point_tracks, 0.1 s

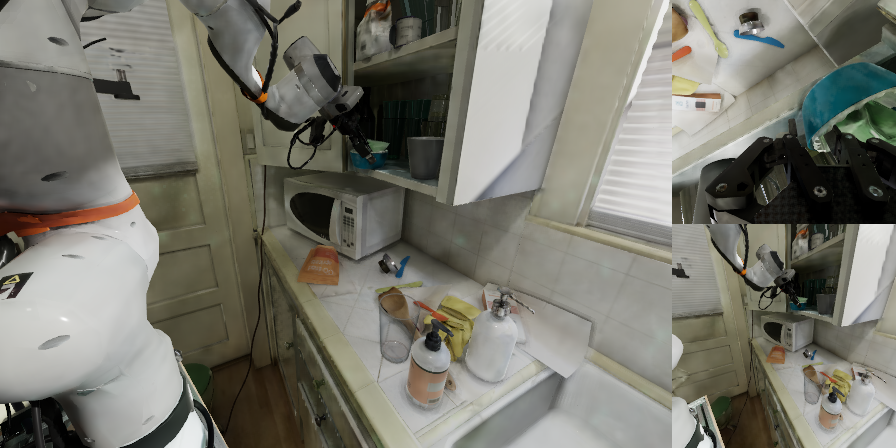R 105 -201 800, 58 61 54, -2 -65 76, 36. Camera 511, 0 -93 -37
0: (348.6, 124.4, 0.735)
1: (372.1, 161.3, 0.779)
2: (369.9, 152.6, 0.821)

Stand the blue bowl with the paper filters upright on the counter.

0: (348.2, 124.6, 0.737)
1: (371.5, 161.2, 0.783)
2: (369.1, 152.4, 0.825)
